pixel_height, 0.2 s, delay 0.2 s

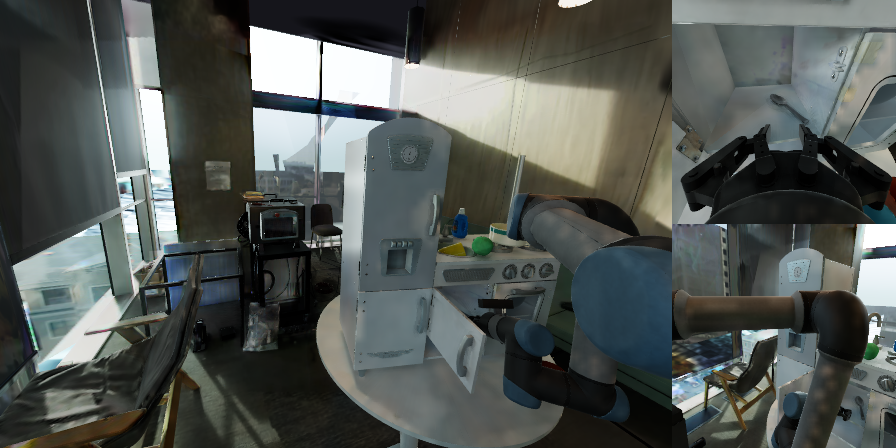R 490 516 789, 0 43 90, 100 -1 0, 46. Camera 754, 1 23 97, 100 -3 0

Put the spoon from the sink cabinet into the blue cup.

R462310221506517500501
